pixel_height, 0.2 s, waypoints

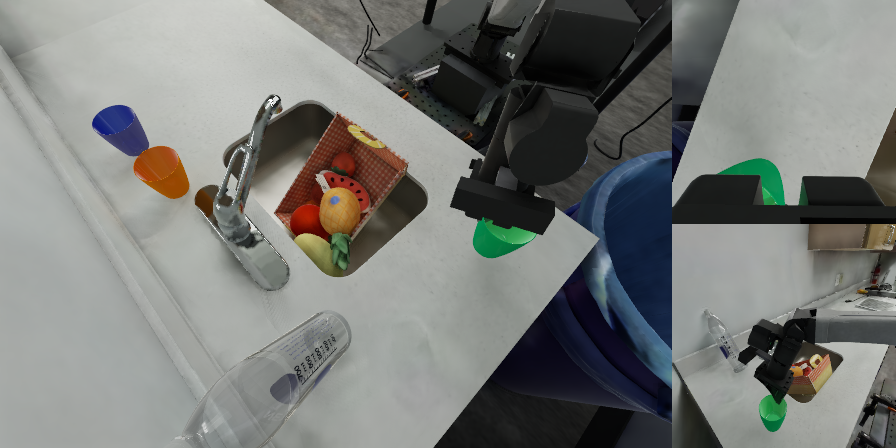R 228 418 227, -2 93 -37, -88 16 45, 3. Camera 515, 0 89 45, 100 0 0

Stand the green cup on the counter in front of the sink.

R492205124496500502497
